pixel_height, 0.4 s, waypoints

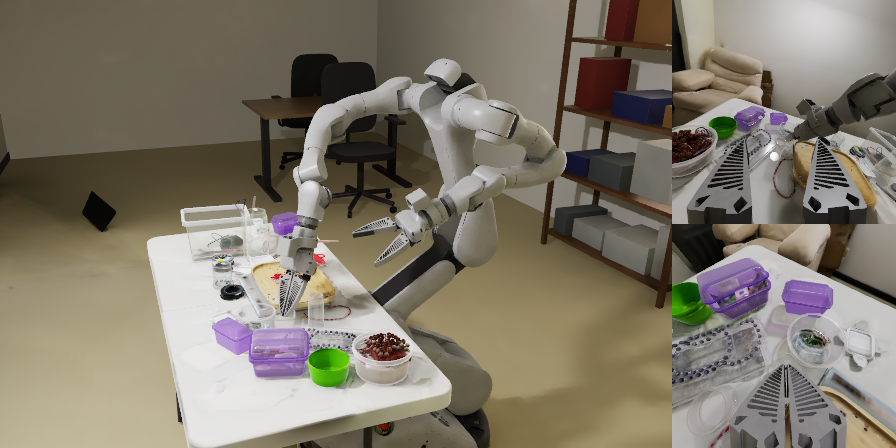R -139 817 1532, -24 88 -40, -87 0 50, 2. L 82 637 1555, -88 37 -30, -42 -29 86, 119. Camera 856, 0 34 94, 100 0 0

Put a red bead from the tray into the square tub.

R286313036501499500498 L367249219500500500499
